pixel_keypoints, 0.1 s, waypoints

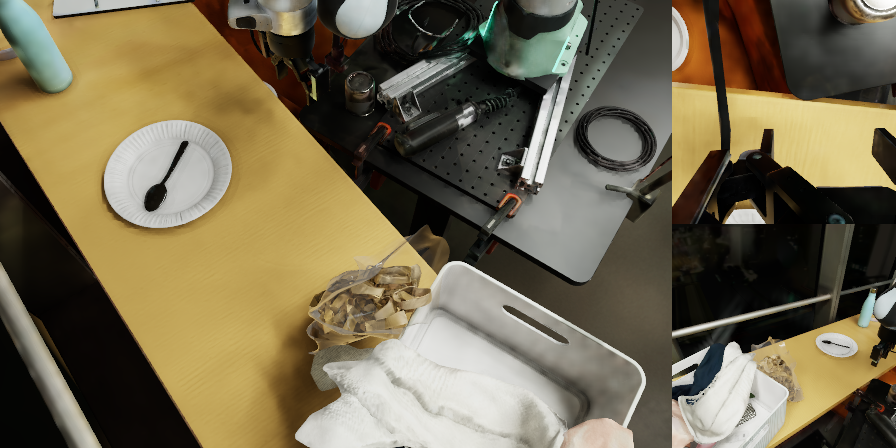R -67 -237 1039, 2 44 90, 69 64 -33, 74. Camera 919, 0 -46 -89

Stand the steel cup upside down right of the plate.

R499197499481248502517305493
